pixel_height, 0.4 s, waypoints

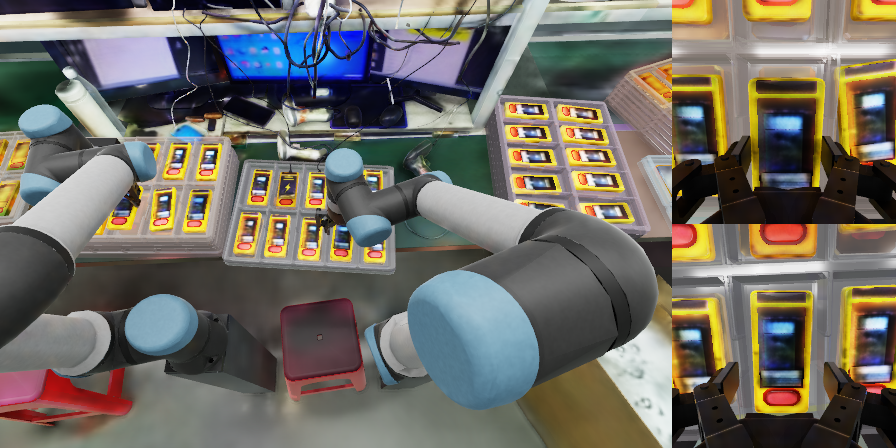R 15 849 437, 1 100 0, 99 -1 -10, 68. L -558 784 492, 0 100 0, 100 0 0, 55. Camera 925, 0 88 48, 100 0 0

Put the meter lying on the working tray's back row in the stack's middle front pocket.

R343232076500500500499 L129208112499500500489
